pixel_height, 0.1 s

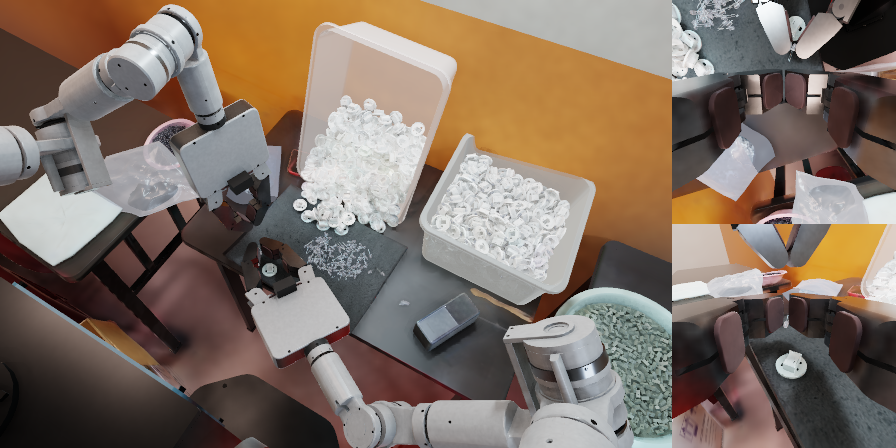R -168 870 491, -47 20 86, 88 9 46, 17. L -183 833 526, 8 99 -8, -78 1 -62, 13. Camera 932, 0 85 53, 100 0 0

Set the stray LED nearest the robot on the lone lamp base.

R260251064501499498499 L250224098500500500499
